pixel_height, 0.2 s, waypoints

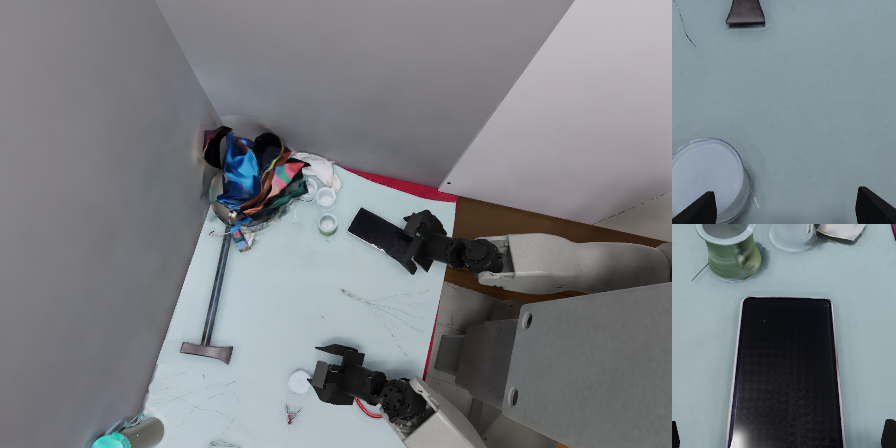R 148 891 216, -67 63 38, 49 0 87, 89. L -41 881 -66, -77 60 23, 27 -2 96, 63. Camera 966, 0 96 27, 100 0 0

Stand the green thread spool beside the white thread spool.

R399236078500500501501 L316354089498511501501
